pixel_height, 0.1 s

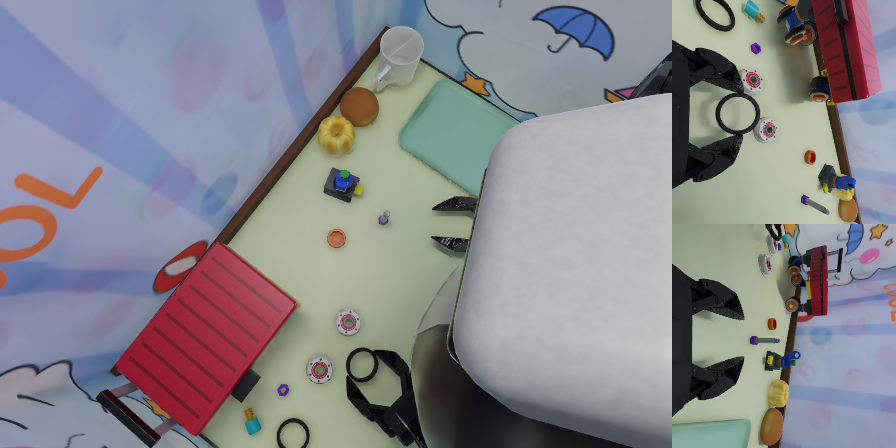R 214 819 173, -97 23 9, 9 0 100, 59. L 53 819 -118, -55 65 53, 76 12 64, 67. Camera 871, 0 98 21, 100 0 0

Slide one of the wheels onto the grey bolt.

R450227055500509496501 L362357051500512503485
